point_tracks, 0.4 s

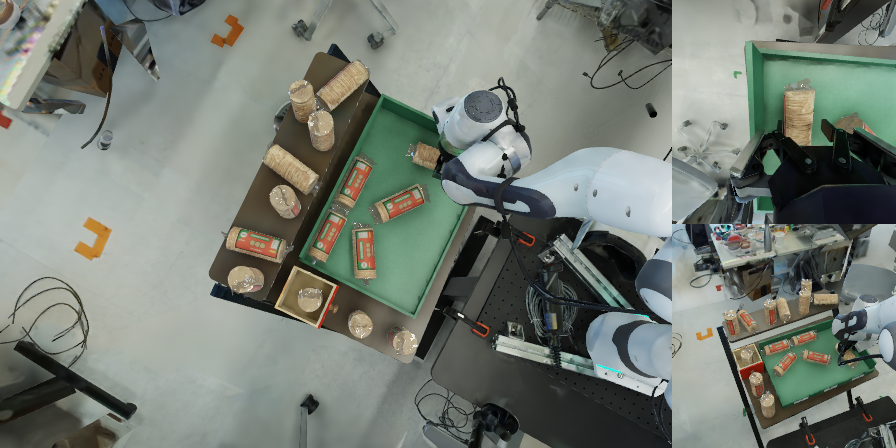R 275 -167 1185, 1 15 99, -36 92 -13, 71. Camera 1225, 0 -12 -99
0: (453.6, 144.6, 1.066)
1: (448.3, 143.6, 1.191)
2: (436.5, 175.4, 1.179)

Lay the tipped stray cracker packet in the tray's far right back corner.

0: (448.3, 147.8, 1.100)
1: (443.3, 145.7, 1.225)
2: (431.7, 176.7, 1.214)
